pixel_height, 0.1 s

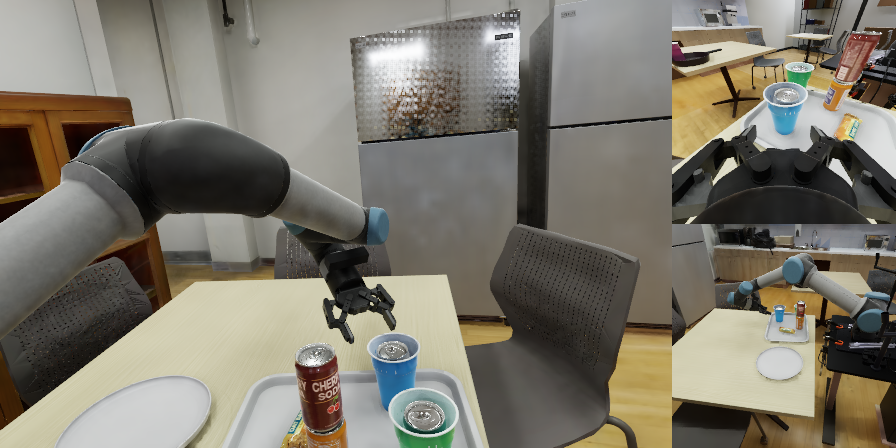R 30 397 696, 34 50 -80, -92 0 -39, 85. Camera 503, -2 24 97, 99 10 0

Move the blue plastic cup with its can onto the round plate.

R378347091500500500501
